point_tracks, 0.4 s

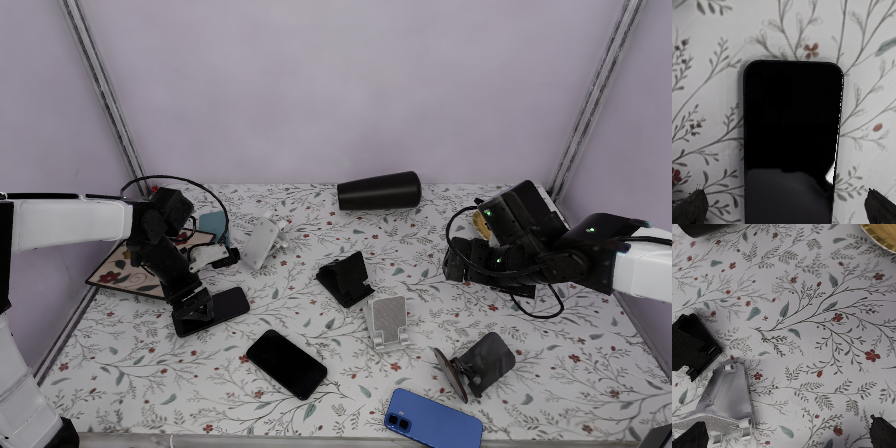R 233 78 671, -14 18 97, 97 23 10, 95. L -268 145 786, 24 65 72, 49 56 -67, 95. Camera 668, -1 -76 -65
0: (515.5, 265.0, 0.554)
1: (442.1, 263.1, 0.665)
2: (505.7, 278.1, 0.676)
10: (166.6, 262.1, 0.699)
11: (208.0, 318.3, 0.747)
12: (192.7, 278.7, 0.824)

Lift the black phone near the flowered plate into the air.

10: (168.5, 263.1, 0.700)
11: (209.0, 320.0, 0.747)
12: (194.8, 280.0, 0.825)
